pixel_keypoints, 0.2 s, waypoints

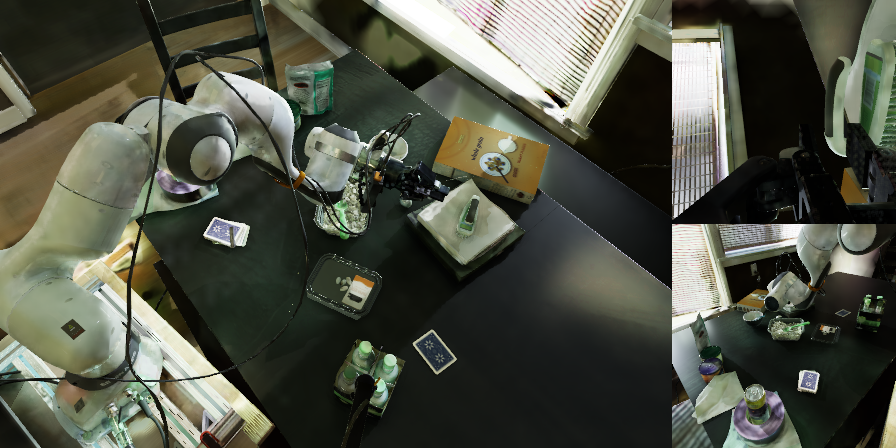R 255 -74 1129, 93 37 -2, -17 47 87, 24. Camera 1086, 0 -53 -85

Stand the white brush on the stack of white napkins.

R559426501607447504602459498
